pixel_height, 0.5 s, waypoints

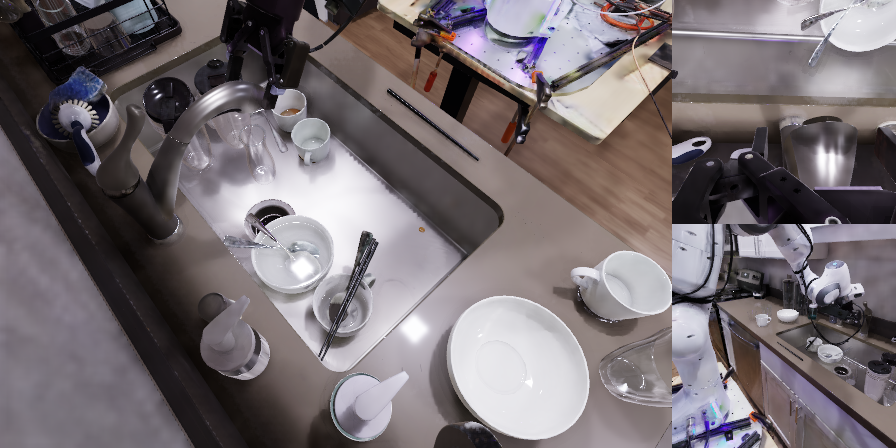R -128 385 417, -38 83 -40, 71 -2 -71, 80. Camera 536, 0 89 46, 100 0 0

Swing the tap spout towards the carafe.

R216076151500501502499
